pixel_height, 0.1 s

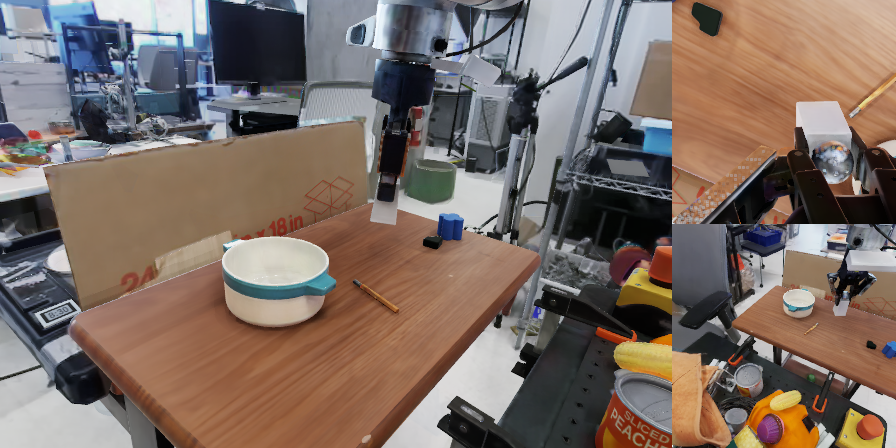R 81 171 559, -4 100 1, -16 0 -99, 31. Camera 294, 3 38 93, 100 -7 0

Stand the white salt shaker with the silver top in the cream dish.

R368183137499502496469
